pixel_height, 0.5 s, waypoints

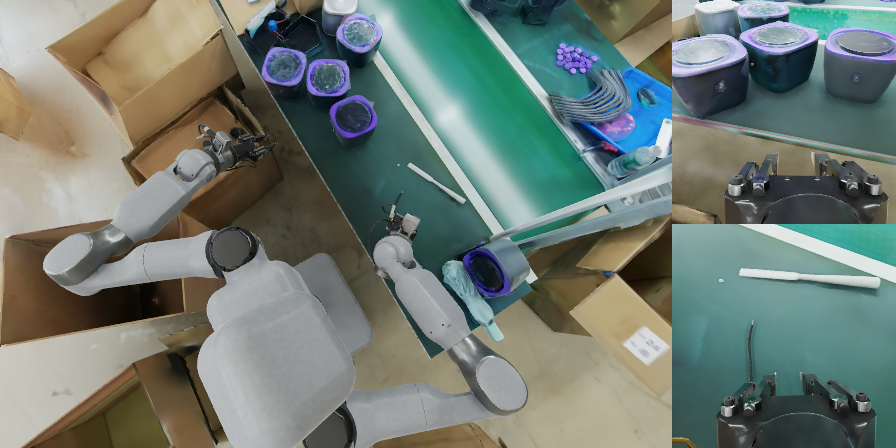R 226 1099 266, 27 82 50, 88 0 -48, 26. L -217 1054 526, 56 60 57, 71 0 -71, 36. Camera 1133, 0 97 22, 100 0 0

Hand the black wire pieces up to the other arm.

R393212032500486500499 L271141079500500500499
